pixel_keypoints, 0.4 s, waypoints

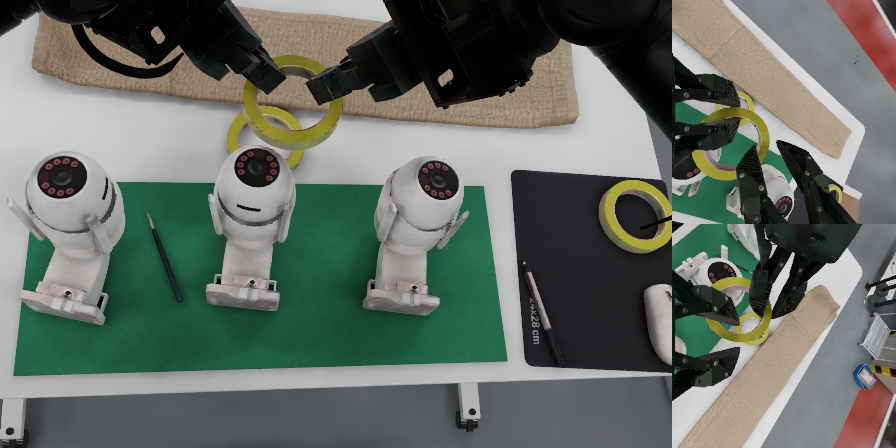R -2 -158 715, -43 -6 90, 76 -56 33, 34. L -74 -169 730, 28 5 96, 59 78 -21, 16. Camera 851, 14 -35 -93

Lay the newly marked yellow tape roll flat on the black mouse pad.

R541254529467297523507258525 L382214500437277502427257498
